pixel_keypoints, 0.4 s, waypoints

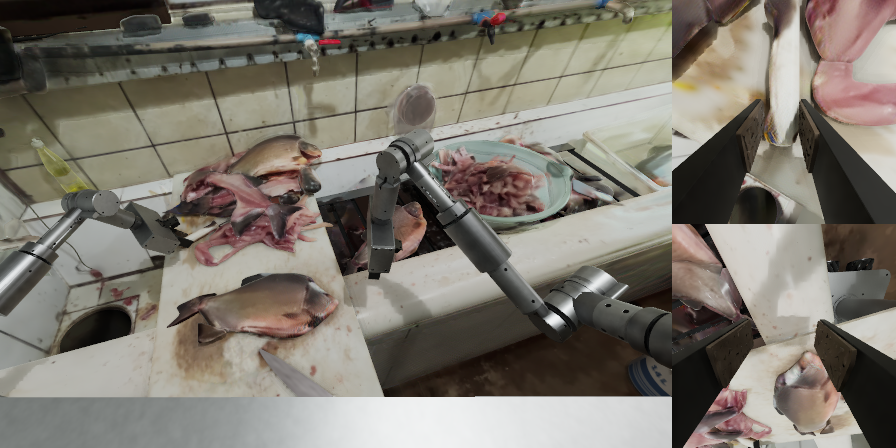R 91 98 703, 0 67 74, -5 74 -67, 54. L -460 48 885, 30 31 90, 69 59 -43, 27. Base. Camera 716, 0 -67 -75

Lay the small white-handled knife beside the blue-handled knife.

R543512500537540504538582497 L306513482344536487339525482 B500500500
